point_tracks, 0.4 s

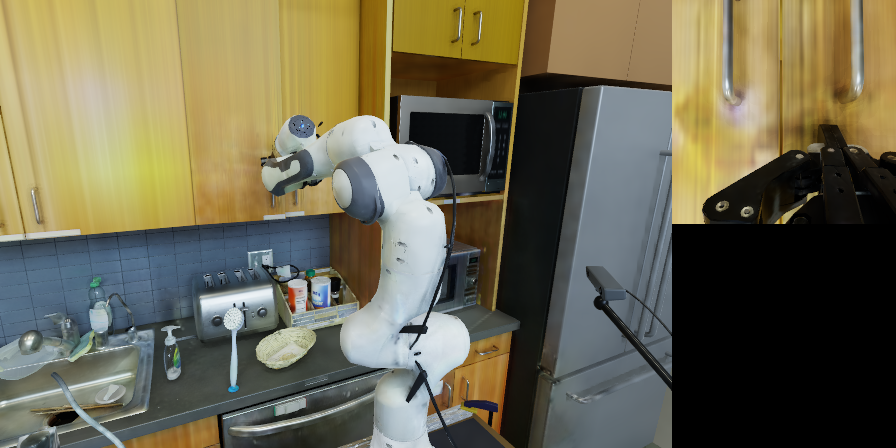R -207 -188 1254, -35 18 92, -93 7 -36, 2. Camera 899, 0 -97 -23
0: (283.1, 156.9, 1.143)
1: (278.7, 169.1, 1.258)
2: (272.5, 169.2, 1.250)

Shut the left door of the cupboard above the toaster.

0: (280.8, 155.9, 1.163)
1: (275.9, 167.5, 1.277)
2: (269.8, 167.6, 1.268)
